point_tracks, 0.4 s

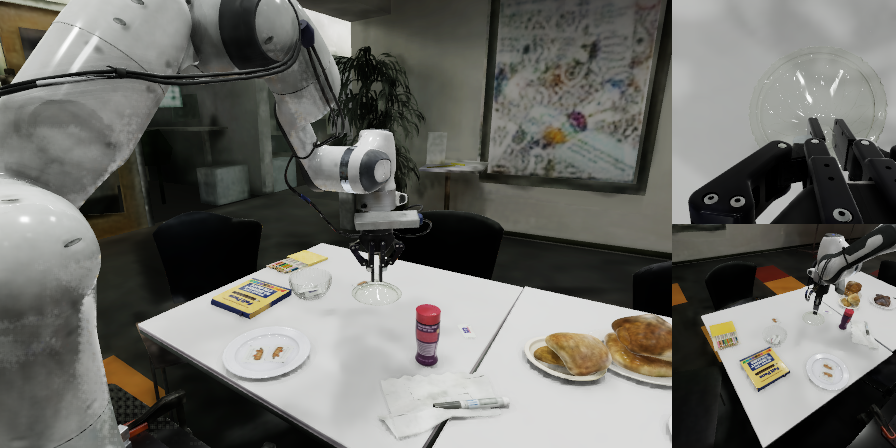R 99 127 946, 3 97 25, -100 3 -2, 15. Camera 509, -3 -96 -28
0: (376.6, 228.7, 0.916)
1: (383.9, 275.9, 0.947)
2: (369.4, 276.4, 0.946)

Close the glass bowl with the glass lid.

0: (356.9, 218.5, 0.954)
1: (361.6, 263.9, 0.987)
2: (353.8, 264.1, 0.987)
